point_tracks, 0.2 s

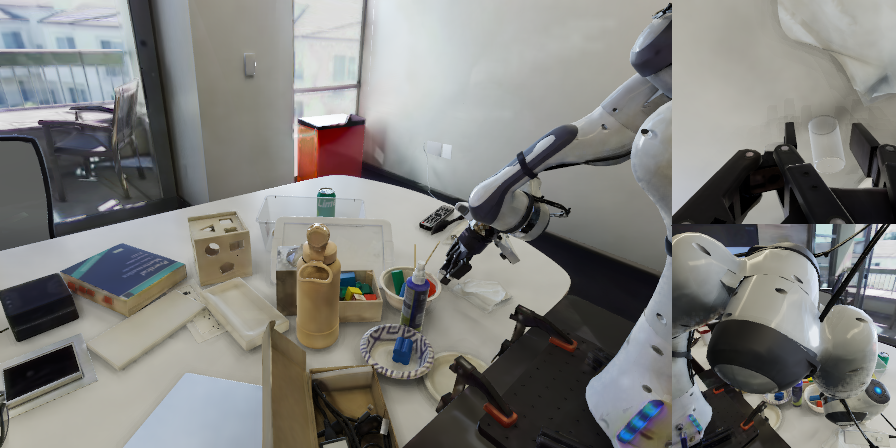R 299 143 1075, -43 77 47, -15 45 -88, 44. Camera 630, 4 -89 -46
0: (470.6, 243.6, 1.019)
1: (443.5, 269.7, 1.103)
2: (445.8, 282.9, 1.047)

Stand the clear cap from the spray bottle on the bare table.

0: (476.3, 236.7, 1.004)
1: (448.3, 264.0, 1.088)
2: (451.0, 276.9, 1.032)
